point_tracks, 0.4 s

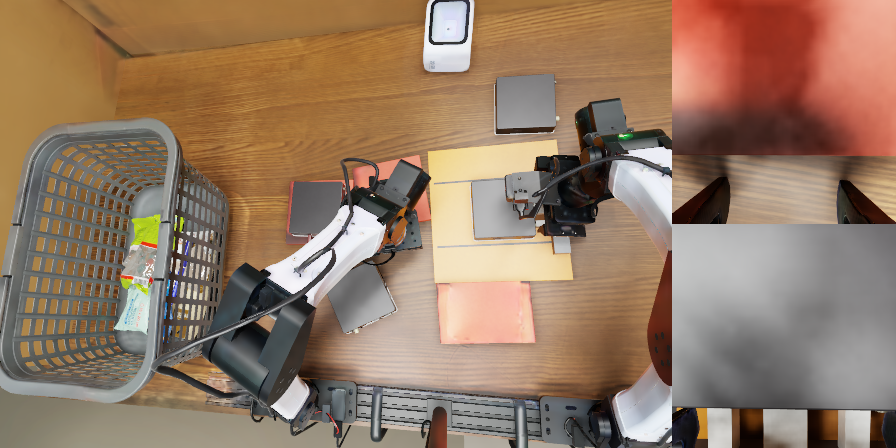R 363 -33 787, -9 21 97, 0 -98 21, 87. L 114 27 855, 23 15 96, 96 -17 -21, 50. Camera 858, -24 -21 -95
0: (584.6, 185.0, 0.671)
1: (544.7, 234.9, 0.776)
2: (538.9, 176.3, 0.799)
10: (388.1, 229.7, 0.740)
11: (413.7, 235.1, 0.848)
12: (377.6, 241.0, 0.862)

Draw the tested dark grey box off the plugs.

0: (551.7, 187.2, 0.685)
1: (516.7, 235.7, 0.790)
2: (513.2, 178.8, 0.813)
10: (388.1, 228.8, 0.740)
11: (413.7, 234.1, 0.849)
12: (377.7, 240.1, 0.863)
